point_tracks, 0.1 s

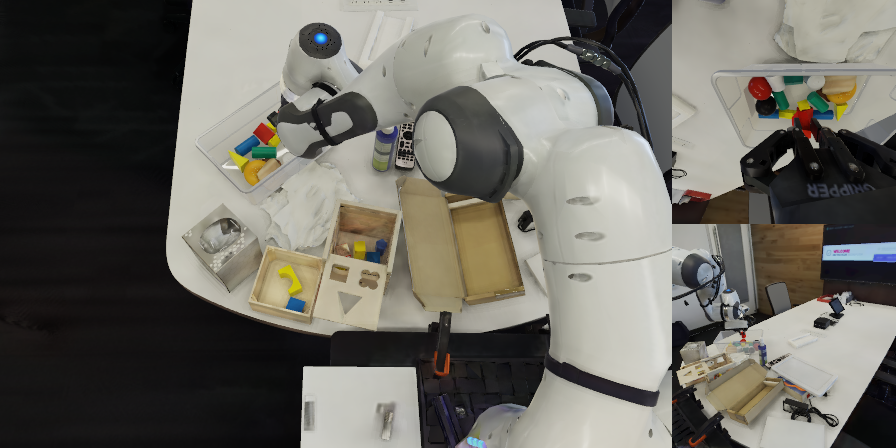R -106 -239 1079, -23 16 96, -74 62 -28, 22. Camera 1008, 1 -45 -89
0: (297.4, 97.4, 0.964)
1: (296.5, 114.0, 1.085)
2: (282.4, 124.3, 1.074)

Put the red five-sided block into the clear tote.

0: (301.2, 109.0, 1.010)
1: (295.2, 124.6, 1.128)
2: (288.8, 129.3, 1.122)
